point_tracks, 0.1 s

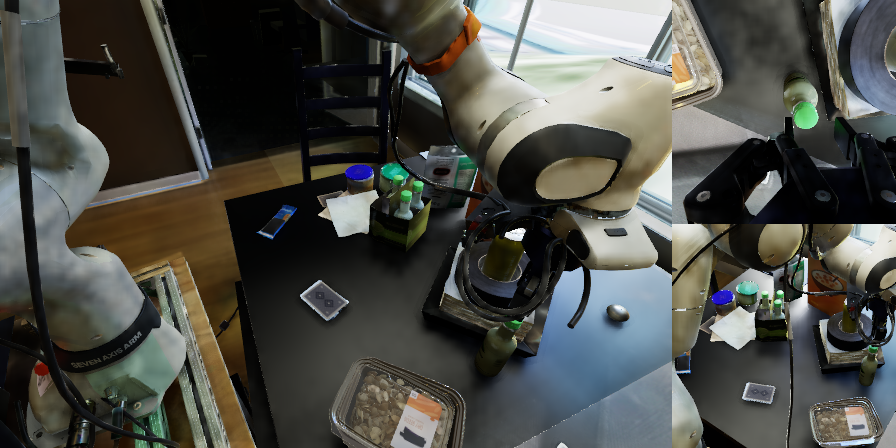R 288 124 511, 2 76 65, 67 -49 56, 41. Camera 627, -2 -76 -65
0: (553.8, 248.5, 0.433)
1: (514.6, 316.4, 0.494)
2: (528.8, 291.7, 0.528)

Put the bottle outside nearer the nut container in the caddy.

0: (547.3, 260.1, 0.444)
1: (509.7, 325.1, 0.505)
2: (524.1, 300.5, 0.539)
